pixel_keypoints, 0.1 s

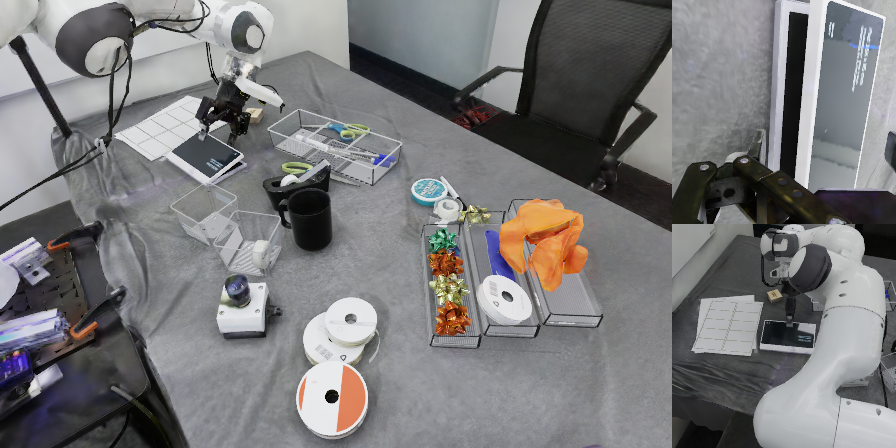R -309 -205 1094, -36 92 18, -54 -5 -84, 88. Camera 611, -6 -73 -68

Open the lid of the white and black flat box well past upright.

R396313499395387498363373498
